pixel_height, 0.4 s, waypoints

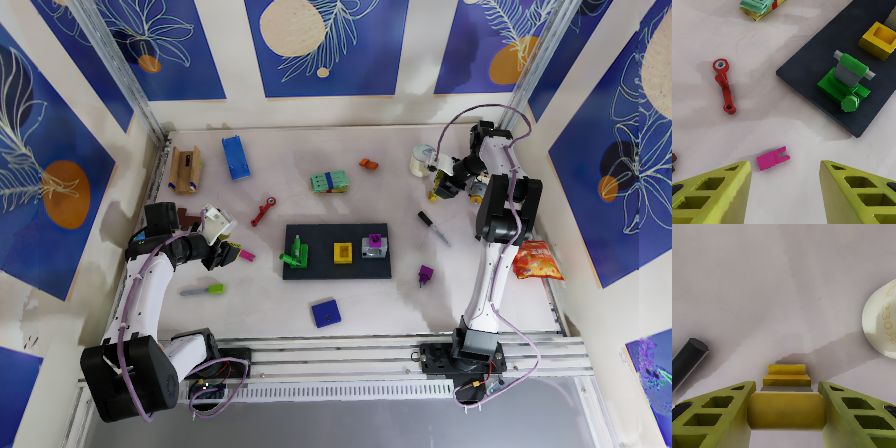R 282 895 649, -48 87 12, 26 1 96, 35. L -273 805 424, 53 69 49, 68 0 -74, 41. Camera 949, -2 86 51, 100 2 0

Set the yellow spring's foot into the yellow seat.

R437187062498501501465 L232242144500500500501
